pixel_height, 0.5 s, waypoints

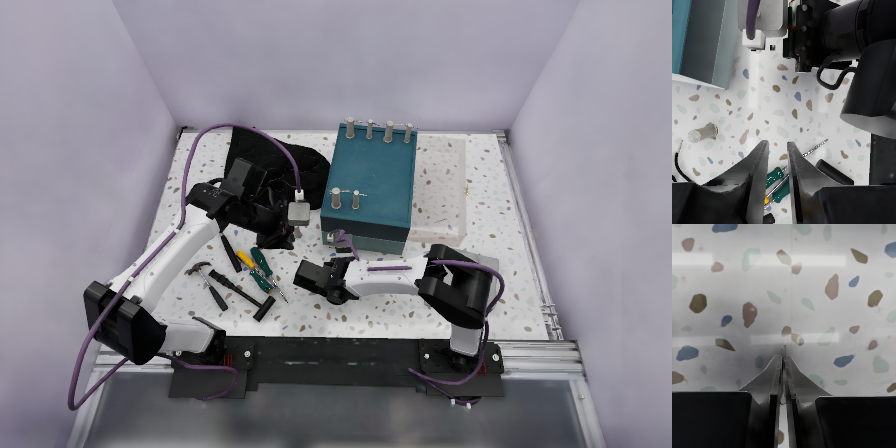R 14 953 365, 11 80 59, 99 -12 -1, 3. L -114 778 403, 71 70 2, 3 -1 -100, 13. Camera 979, -1 87 50, 100 1 0

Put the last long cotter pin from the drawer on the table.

R347286017500500500497 L291242201500500500499
